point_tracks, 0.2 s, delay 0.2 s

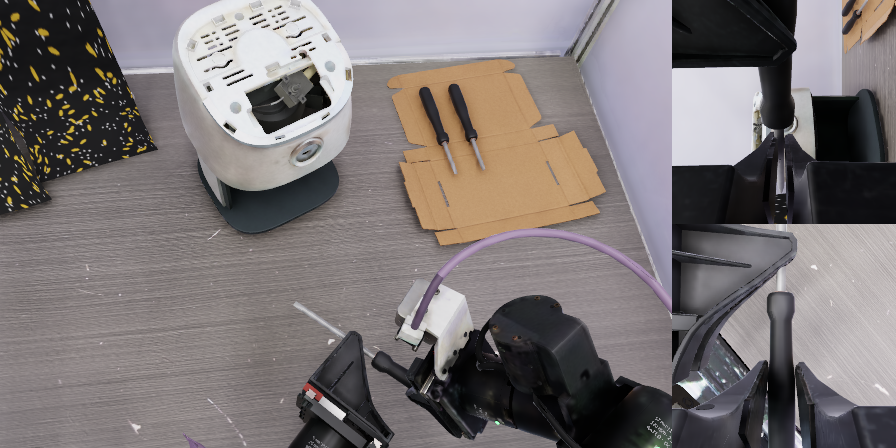R 88 167 665, -66 -4 75, 54 -72 44, 19. L 21 133 688, 60 -68 43, -9 47 88, 6. Camera 866, 7 -47 -88
0: (520.1, 413.0, 0.575)
1: (410.7, 398.9, 0.657)
2: (428.7, 367.9, 0.674)
10: (285.8, 437.9, 0.636)
11: (354.4, 350.3, 0.699)
12: (357.2, 343.1, 0.676)

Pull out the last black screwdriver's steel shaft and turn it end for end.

0: (516.1, 404.8, 0.574)
1: (408.6, 378.7, 0.656)
2: (418.0, 362.8, 0.665)
10: (294.2, 441.0, 0.632)
11: (367.8, 355.9, 0.691)
12: (370.4, 350.5, 0.673)
